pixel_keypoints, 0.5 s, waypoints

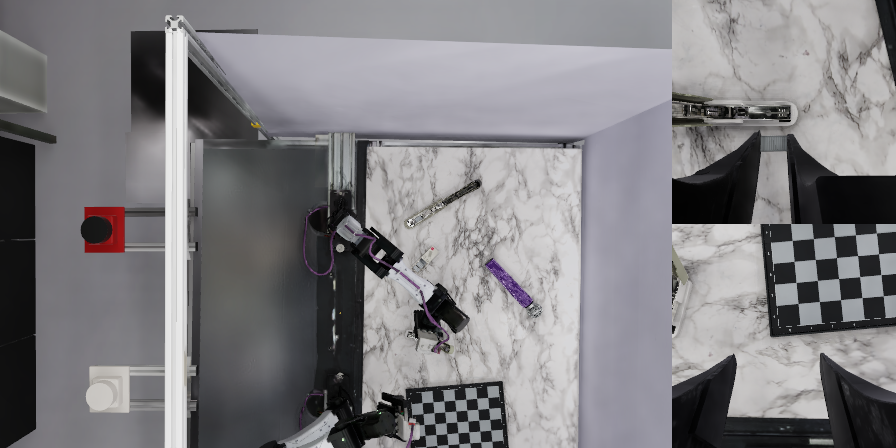R 196 556 1795, 81 0 59, 1 100 -1, 68. L 264 343 1899, -23 77 60, -97 -23 -9, 21. Camera 1995, -3 0 -100

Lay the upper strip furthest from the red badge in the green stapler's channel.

R534788500565753500565801500 L595627510579664509588666509
